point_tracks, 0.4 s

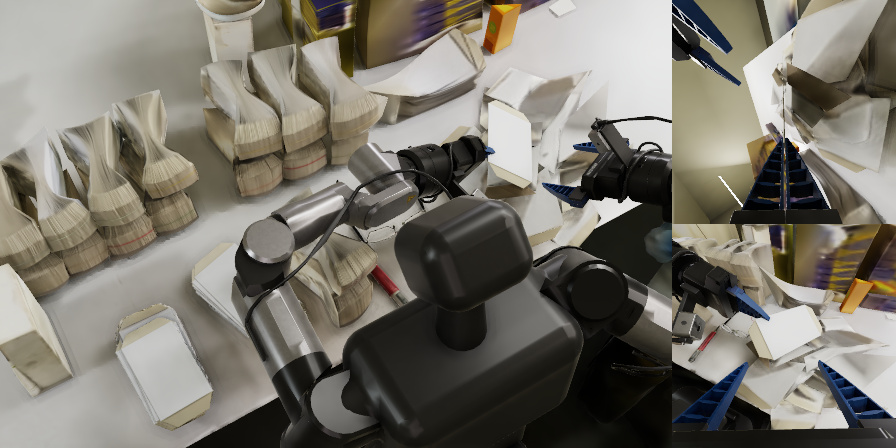R 414 -103 1721, -65 -16 74, 62 -68 39, 101. L 283 -133 1767, 75 -20 63, -47 50 72, 2. Camera 1667, 0 -45 -89
0: (622.5, 175.4, 1.632)
1: (546.8, 189.4, 1.698)
2: (582.0, 145.6, 1.745)
10: (444.3, 162.4, 1.692)
11: (484.7, 155.4, 1.775)
12: (491.6, 149.0, 1.759)

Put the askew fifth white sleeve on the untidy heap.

10: (445.6, 167.3, 1.707)
11: (479.8, 166.2, 1.804)
12: (498.9, 147.9, 1.760)
